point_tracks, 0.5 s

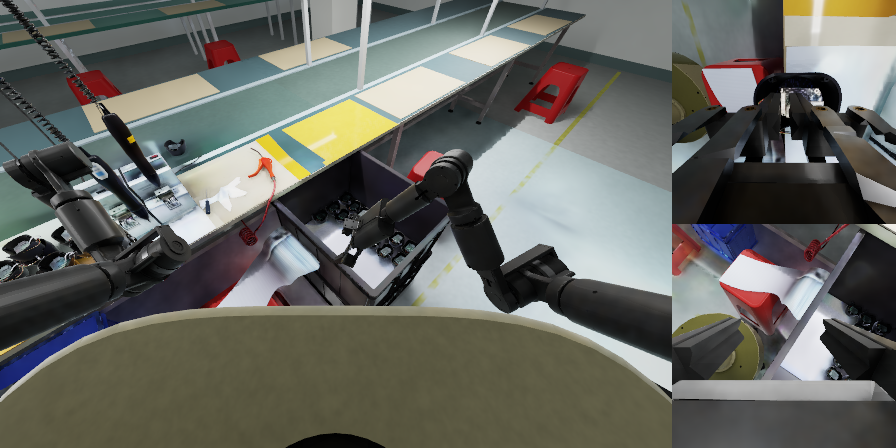R 14 65 650, -49 41 77, 23 -79 57, 78. L -598 106 713, 0 59 81, -66 -60 44, 9. Base. Camera 686, 0 -59 -81
0: (365.8, 230.5, 0.558)
1: (337.0, 262.1, 0.622)
2: (344.5, 233.0, 0.678)
10: (114.3, 236.8, 0.616)
11: (143.1, 254.8, 0.720)
12: (145.8, 260.9, 0.707)
base: (0.000, 0.000, 0.000)

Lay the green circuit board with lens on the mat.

0: (365.8, 230.4, 0.558)
1: (336.9, 262.1, 0.622)
2: (344.5, 233.0, 0.678)
10: (113.3, 217.5, 0.597)
11: (143.4, 239.4, 0.699)
12: (145.1, 244.6, 0.688)
